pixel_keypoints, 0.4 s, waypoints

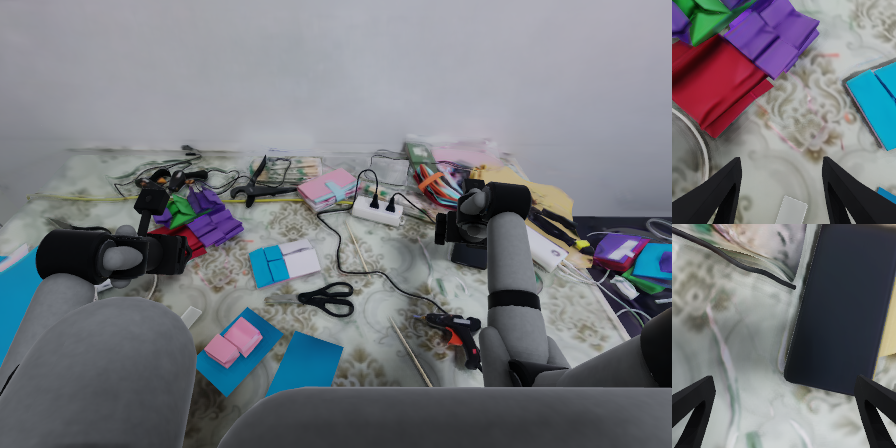R 282 34 758, 6 28 96, 99 12 -10, 88. L -312 56 644, 5 7 100, 100 7 -5, 50. Base. Camera 644, 1 -70 -72

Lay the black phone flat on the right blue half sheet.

R654497516616510522667527499 L300545500359545500322541500 B500500499
